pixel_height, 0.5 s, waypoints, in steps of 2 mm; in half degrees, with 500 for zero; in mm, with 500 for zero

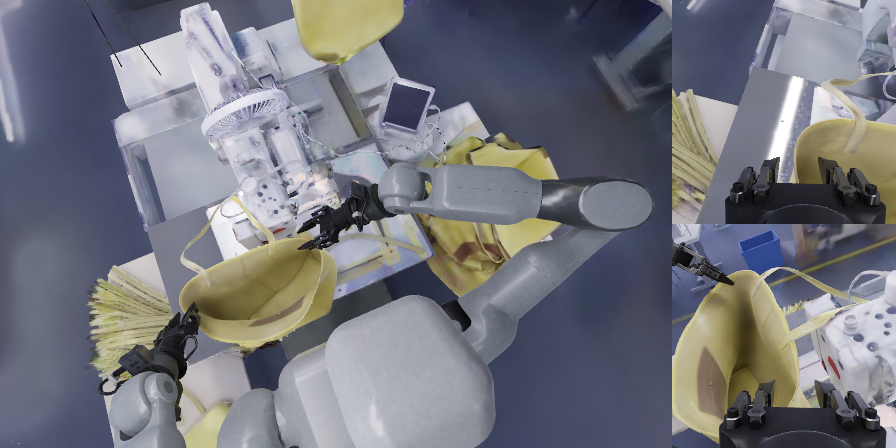R -88 903 200, -73 65 -22, -8 24 97, 46. L -359 908 28, -16 80 57, 82 -21 53, 46. Camera 1594, 0 97 26, 100 0 0

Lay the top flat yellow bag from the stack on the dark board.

R310225366502502501516 L182314355500501501501
